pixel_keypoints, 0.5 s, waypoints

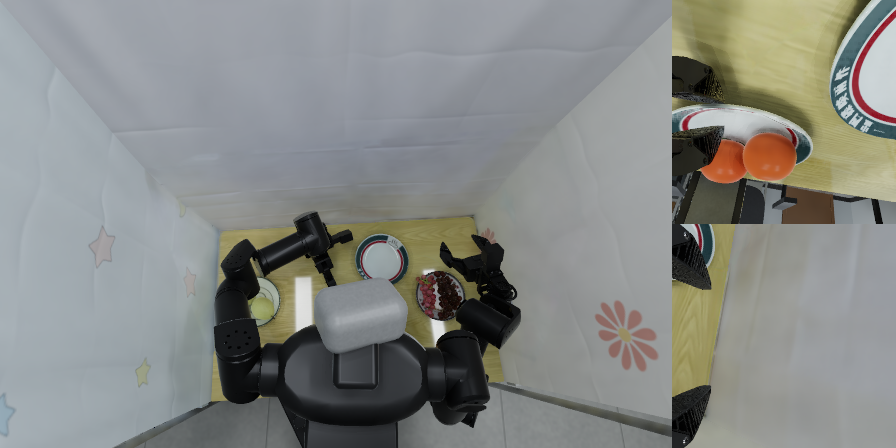R 378 43 1176, -19 -60 78, 97 -22 7, 92. L -1 250 1329, 34 88 34, 26 26 -93, 21. Camera 1373, 1 -30 -95

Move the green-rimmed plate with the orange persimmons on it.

L482540470495588467492579475
